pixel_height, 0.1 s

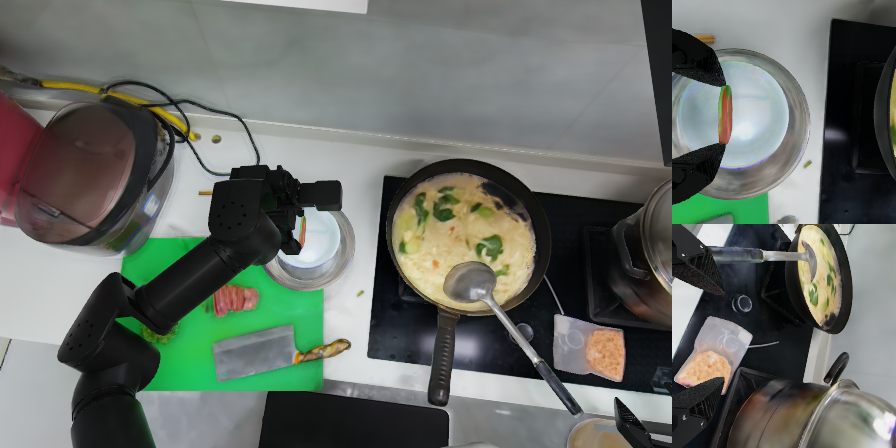R 527 832 -4, -22 59 78, 97 2 26, 92. L -77 908 309, 21 98 -1, -5 0 -100, 67. Camera 1021, 0 94 34, 100 0 0

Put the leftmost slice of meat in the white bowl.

L304237077499501501495
